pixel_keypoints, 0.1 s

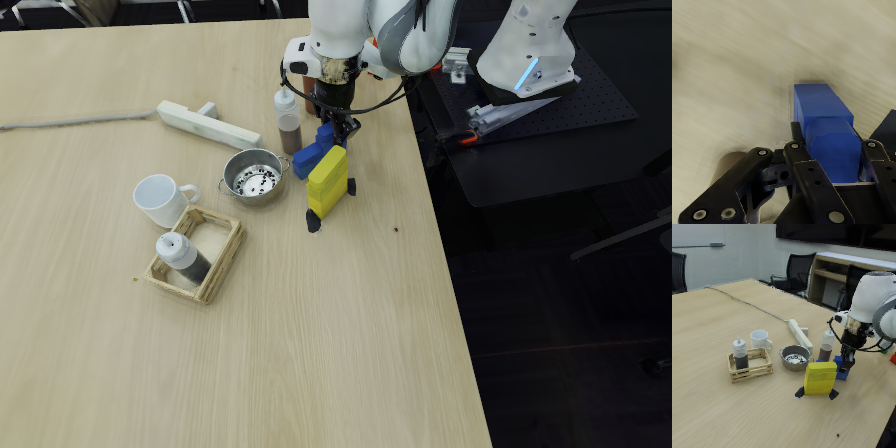R -5 -187 724, -3 48 88, 59 71 -37, 32. Camera 621, 1 -45 -89

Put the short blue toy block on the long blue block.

R499307505490360508508388502
